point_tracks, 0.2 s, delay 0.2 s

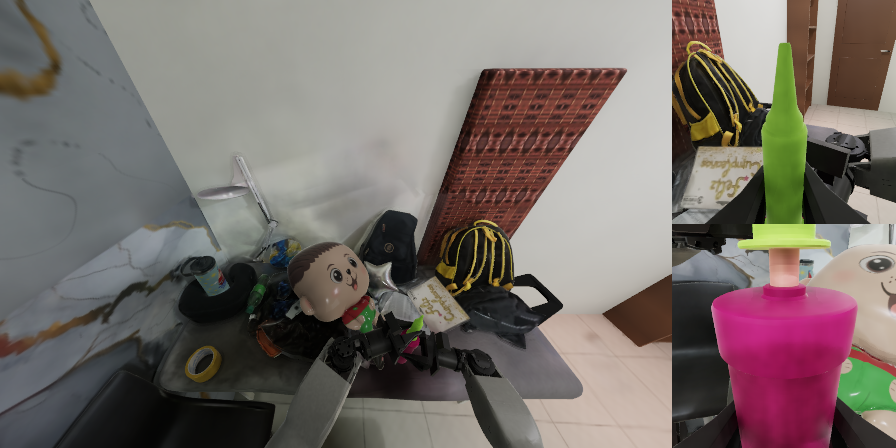R 215 387 598, -97 -14 20, 24 -60 76, 46. L 219 290 519, 96 -18 22, 28 59 -76, 21. Base. Camera 878, 0 -79 -61
0: (444.3, 356.4, 0.574)
1: (403.8, 357.6, 0.572)
2: (403.2, 334.8, 0.623)
10: (375.6, 342.5, 0.494)
11: (419.9, 336.5, 0.504)
12: (411.0, 321.4, 0.535)
base: (0.000, 0.000, 0.000)

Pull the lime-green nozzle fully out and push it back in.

0: (444.3, 355.8, 0.574)
1: (403.7, 354.2, 0.578)
2: (403.3, 336.3, 0.618)
10: (376.9, 338.0, 0.472)
11: (422.0, 331.0, 0.487)
12: (413.9, 317.8, 0.513)
